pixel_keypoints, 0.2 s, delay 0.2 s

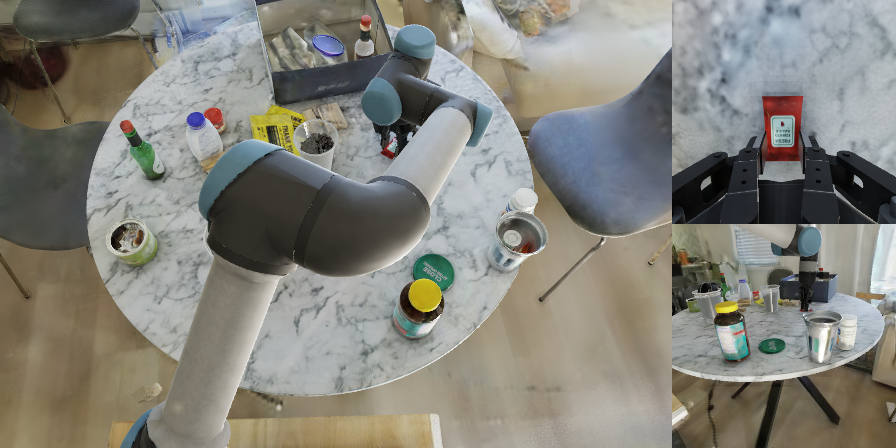R 132 -183 1115, -5 52 85, 80 53 -28, 28. Camera 943, 0 -46 -89

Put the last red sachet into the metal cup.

R596319439575390423592395430
